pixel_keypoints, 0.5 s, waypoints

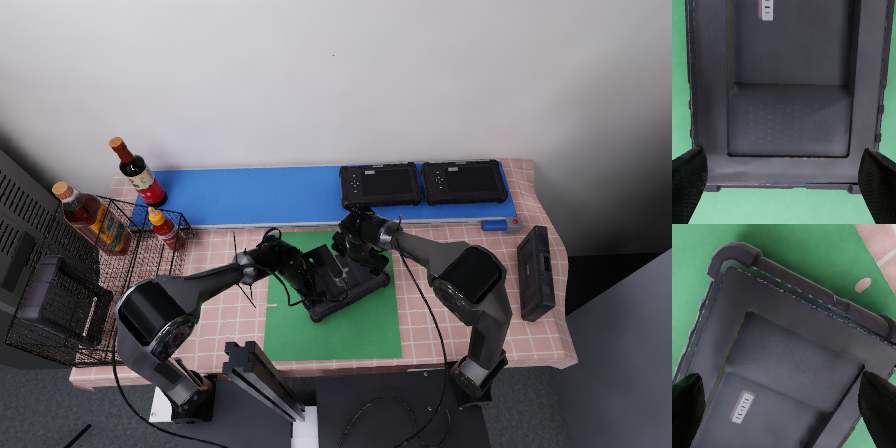R 59 93 982, 5 45 89, 82 50 -30, 83. L -61 150 949, 20 42 89, 47 75 -46, 83. Camera 965, -2 -51 -86

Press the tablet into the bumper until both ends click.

R524524498507536501543571497 L461570500486622498465565501
